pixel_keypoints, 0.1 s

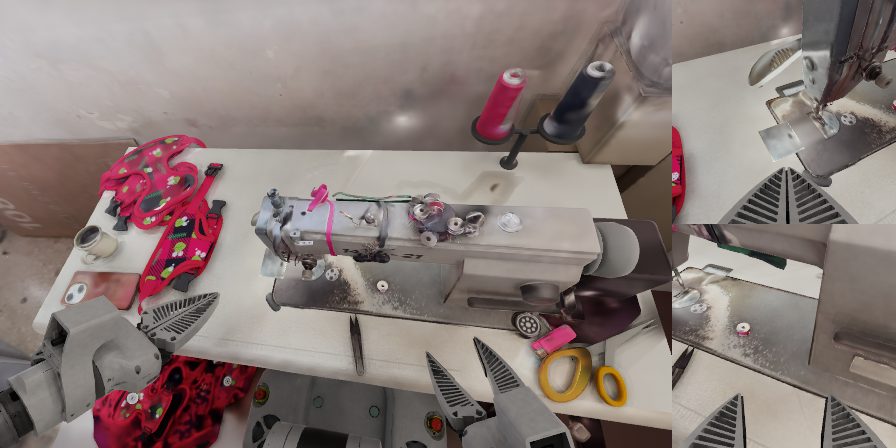R 181 199 468, -9 -30 95, 96 -29 0, 67. L -207 128 516, 51 -27 82, 82 44 -36, 0. Camera 594, -14 -46 -88

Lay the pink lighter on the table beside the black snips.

R700813493613714492673684494 L303676499
